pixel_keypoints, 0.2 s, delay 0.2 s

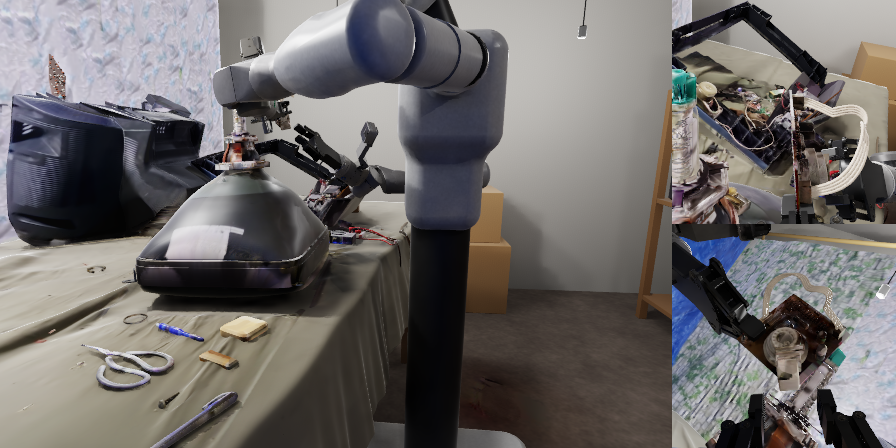R -87 -216 1086, -66 -40 -63, -14 -77 63, 35. L -136 -239 1006, 3 -7 100, 97 -23 -5, 2. Camera 359, 0 -98 -21

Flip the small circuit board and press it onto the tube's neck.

R497403500465379498463355502 L428322504442336503435338503
